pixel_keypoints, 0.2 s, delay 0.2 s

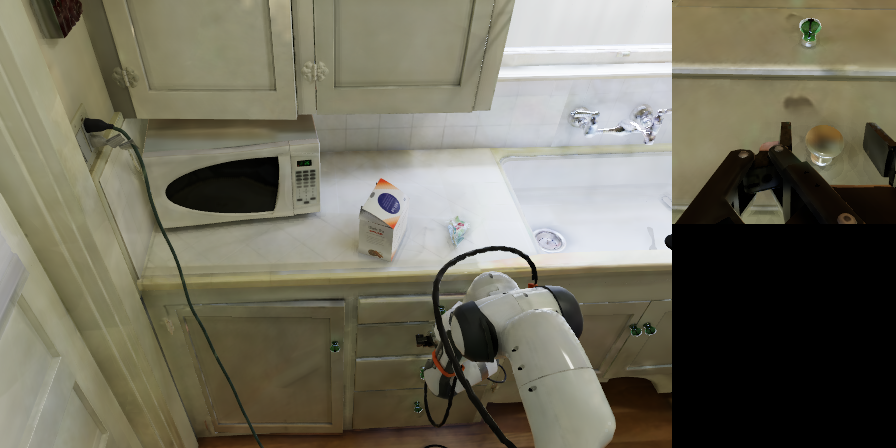R 288 348 1551, -2 35 94, -100 4 -4, 58. Camera 1064, 0 -73 -69

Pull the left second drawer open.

R605667510611673511583674511
